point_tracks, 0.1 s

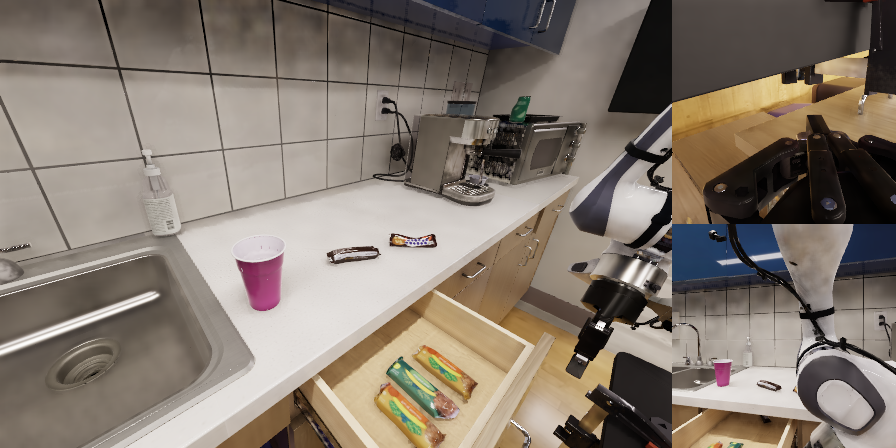R 432 262 487, -51 86 -4, -59 -39 -71, 1. Camera 541, 2 -91 -42
0: (607.2, 311.3, 0.491)
1: (575.4, 369.3, 0.494)
2: (575.9, 369.3, 0.479)

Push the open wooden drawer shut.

0: (579.6, 310.6, 0.526)
1: (546.7, 362.8, 0.532)
2: (546.6, 362.6, 0.517)
